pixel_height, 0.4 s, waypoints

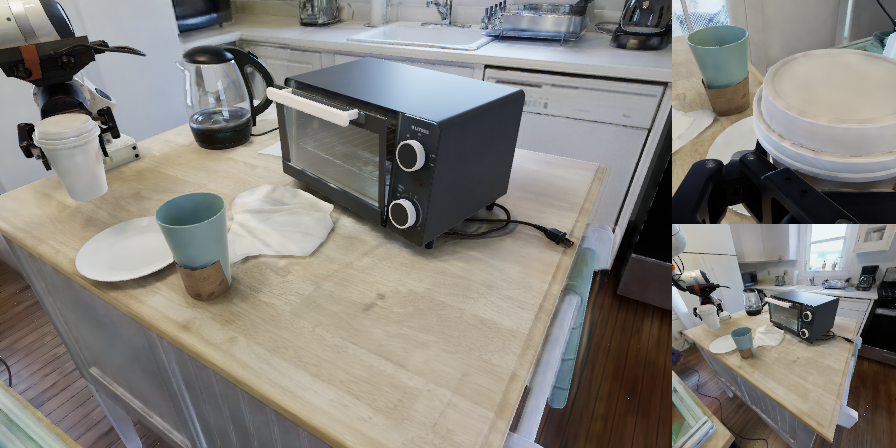R -420 266 637, 45 33 -83, -89 3 -46, 79. Camera 406, -2 54 84, 100 4 0

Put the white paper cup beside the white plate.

R071187090502504498499
